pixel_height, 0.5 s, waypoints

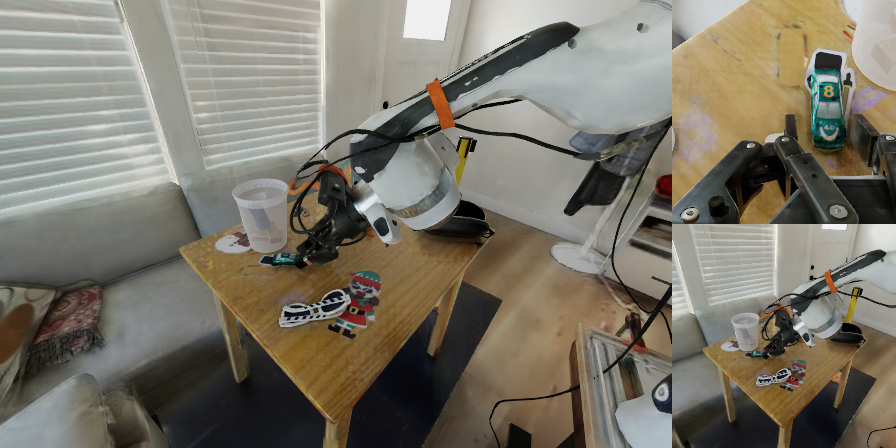R -69 354 445, -74 68 -1, -2 0 100, 45. Camera 376, 0 52 85, 100 -1 0

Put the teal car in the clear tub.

R298256018501502501494
